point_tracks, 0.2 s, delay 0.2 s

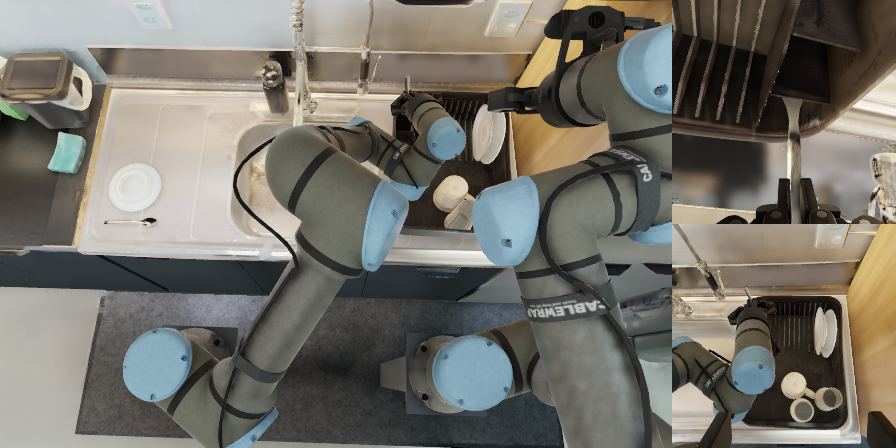R 288 -176 694, 1 -16 99, 100 3 0, 88. L 186 -331 1190, -13 -51 85, -97 25 0, 9. Camera 1204, -1 -31 -95
0: (566.7, 97.6, 0.576)
1: (492.1, 105.5, 0.695)
2: (563.9, 107.8, 0.694)
10: (422.0, 109.6, 1.088)
11: (403.0, 96.8, 1.190)
12: (414.0, 94.0, 1.190)

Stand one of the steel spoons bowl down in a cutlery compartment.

10: (421.7, 110.9, 1.092)
11: (404.4, 97.6, 1.194)
12: (412.1, 95.7, 1.194)
